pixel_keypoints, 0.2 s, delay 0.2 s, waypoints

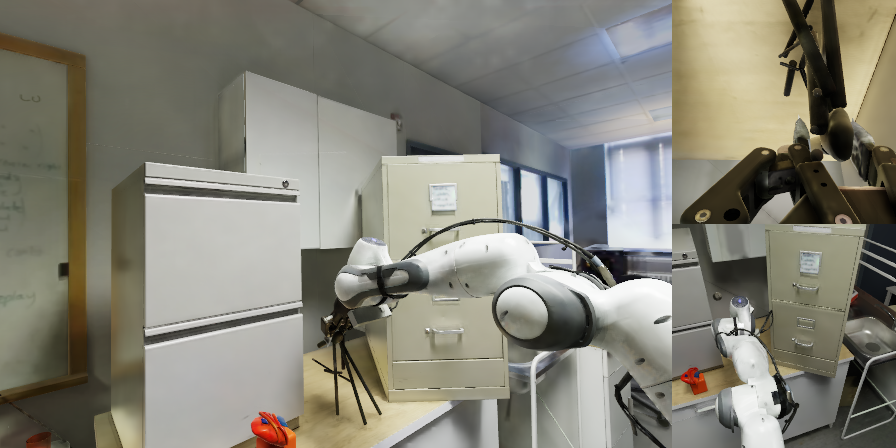R -10 344 983, -32 87 37, -77 -1 -63, 32. Camera 531, -2 -100 3

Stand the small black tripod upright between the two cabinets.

R509625499506666510486675493
